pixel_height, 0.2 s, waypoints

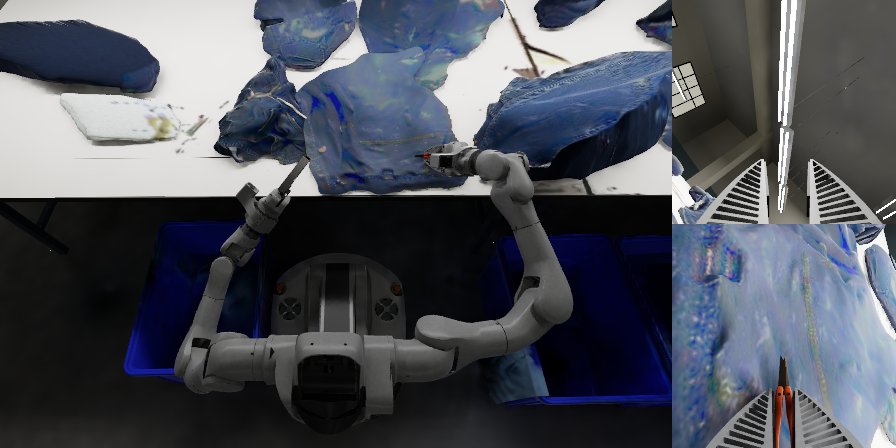R 278 947 813, -35 65 67, 2 -71 70, 17. L -110 803 677, 64 -57 52, -4 -70 -72, 39. Camera 990, -2 86 51, 100 3 0

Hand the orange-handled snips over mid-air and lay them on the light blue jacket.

R429156043500500500488 L304162187500500500501
